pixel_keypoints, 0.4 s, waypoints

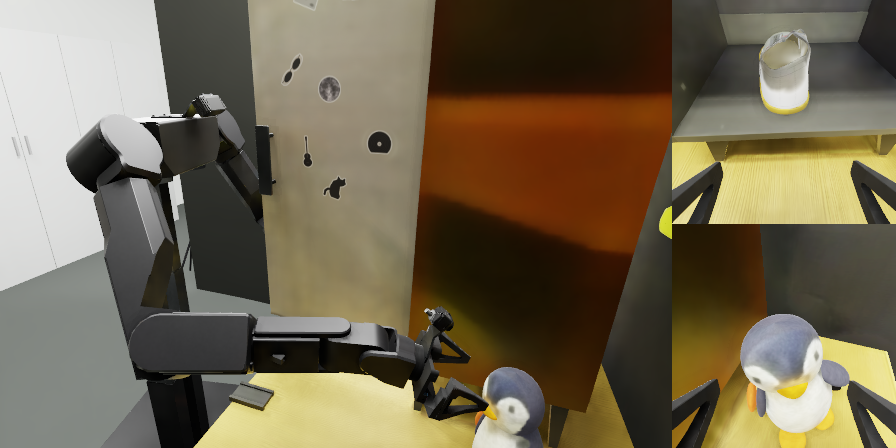R 219 253 597, 95 31 3, -8 34 -94, 99. L 156 147 965, 86 48 -20, -38 32 -87, 99. Base. Camera 653, 0 -94 -34

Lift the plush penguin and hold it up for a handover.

R607720506663711509691800503 L520550500553600496564568503 B500500501
